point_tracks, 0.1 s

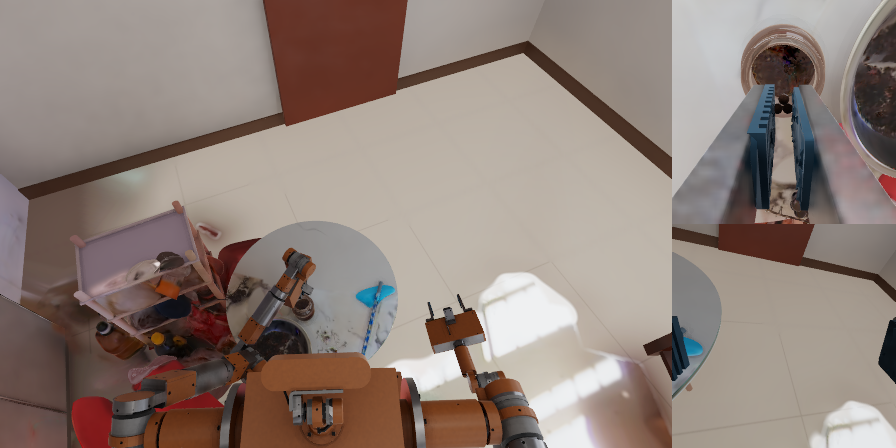R 357 261 1270, -4 -59 81, 94 -30 -17, 88. L -128 249 1370, 3 54 84, -39 78 -49, 8. Camera 1470, -2 -55 -83
0: (455.1, 333.1, 1.173)
1: (428.5, 307.6, 1.279)
2: (460.9, 298.9, 1.260)
10: (296.1, 279.8, 1.269)
11: (298.2, 297.5, 1.363)
12: (301.6, 290.8, 1.376)

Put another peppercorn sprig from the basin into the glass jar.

10: (296.7, 281.7, 1.282)
11: (298.7, 298.7, 1.377)
12: (301.5, 293.1, 1.388)
